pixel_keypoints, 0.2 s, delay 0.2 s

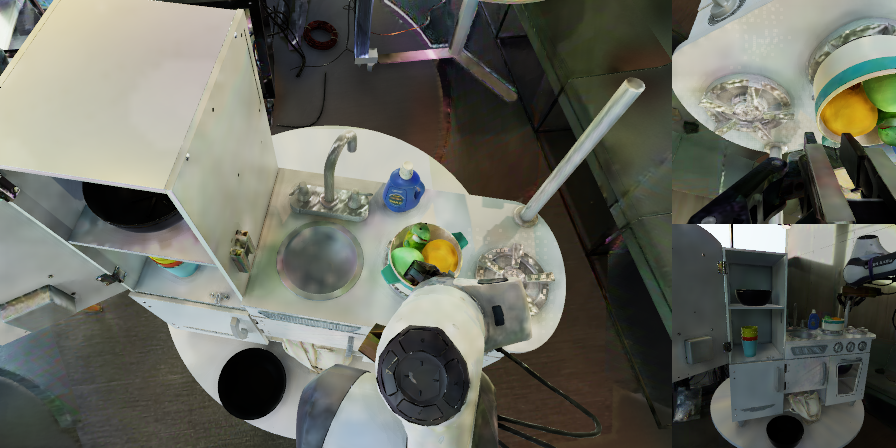R 177 90 641, 34 -8 94, -79 -56 24, 24. Camera 1210, 0 -45 -89

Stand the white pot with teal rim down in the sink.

R617597516636583513612562512
